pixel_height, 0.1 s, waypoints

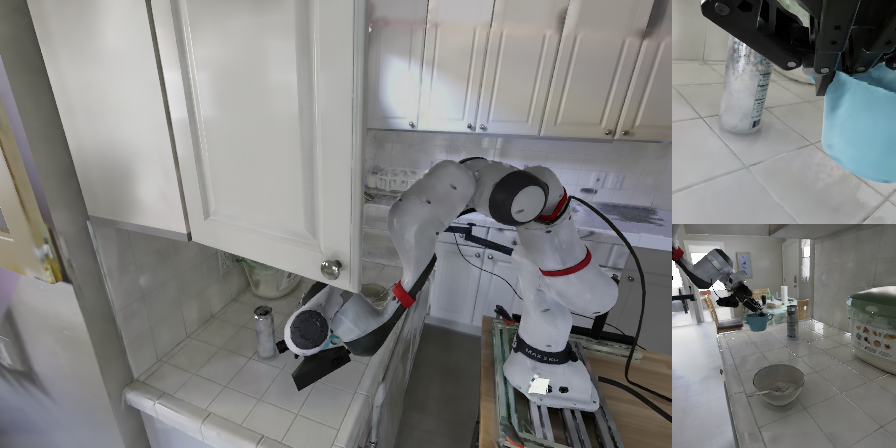R -100 634 745, -15 68 72, 88 -23 41, 7. Camera 956, 0 37 93, 100 0 0

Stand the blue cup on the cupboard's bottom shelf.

R305336336498472500494
